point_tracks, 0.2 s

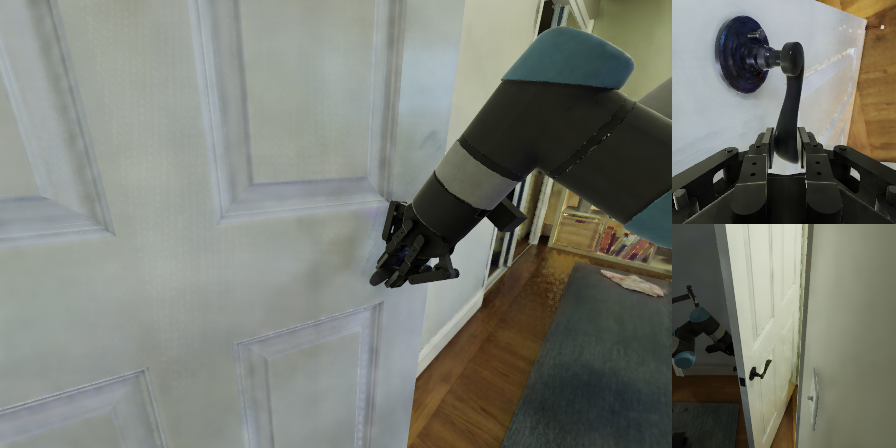R 81 67 400, -39 69 61, 36 72 -59, 21. Camera 335, 1 -95 -31
0: (443.9, 210.4, 0.327)
1: (385.3, 258.6, 0.412)
2: (398.9, 281.9, 0.388)

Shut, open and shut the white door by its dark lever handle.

0: (432.2, 204.8, 0.346)
1: (380.3, 257.8, 0.423)
2: (386.9, 268.5, 0.411)
